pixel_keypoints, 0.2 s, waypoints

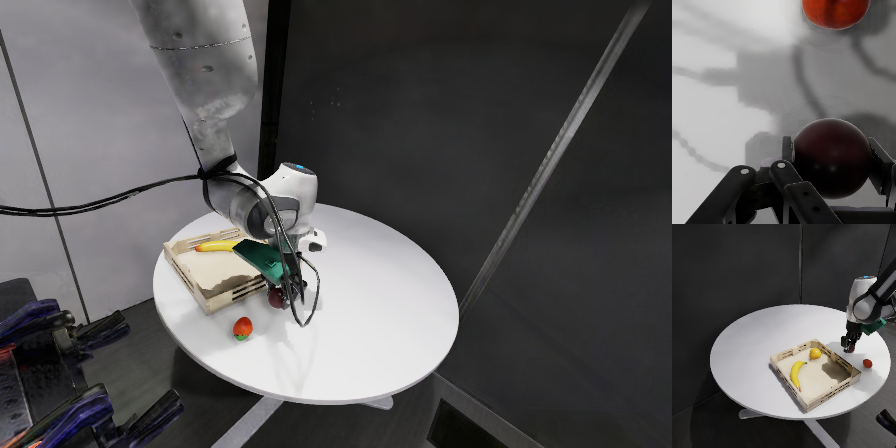R -147 192 660, -21 88 43, -78 -42 47, 54. Camera 532, 20 -88 -44

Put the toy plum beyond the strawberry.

R445567508445628523436617495
